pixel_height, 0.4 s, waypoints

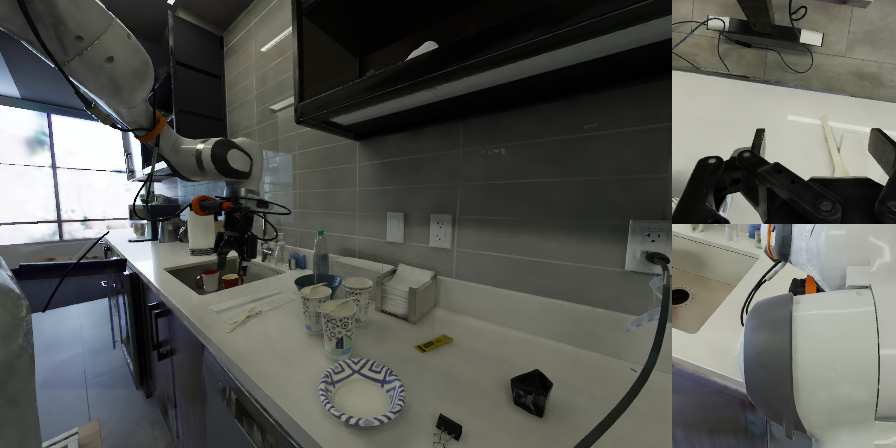R -270 188 602, -11 98 -19, -83 2 55, 88. Camera 364, 0 10 100, 100 0 0

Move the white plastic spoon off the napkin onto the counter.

R234286136507488497456
